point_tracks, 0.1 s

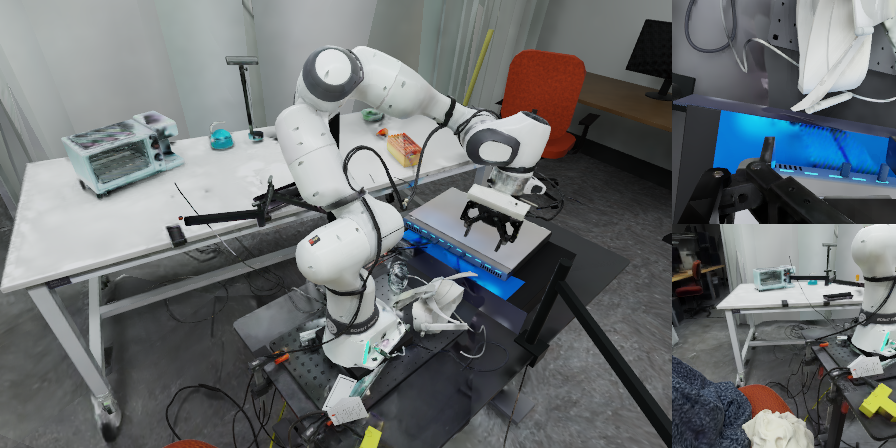R 389 50 1050, -15 83 53, -79 -43 45, 82. Camera 890, 0 -81 -58
0: (497.8, 204.1, 0.987)
1: (499.8, 251.5, 1.028)
2: (463.4, 234.4, 1.073)

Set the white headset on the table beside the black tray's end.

0: (483.3, 215.6, 0.961)
1: (483.5, 265.3, 0.998)
2: (445.8, 244.4, 1.045)
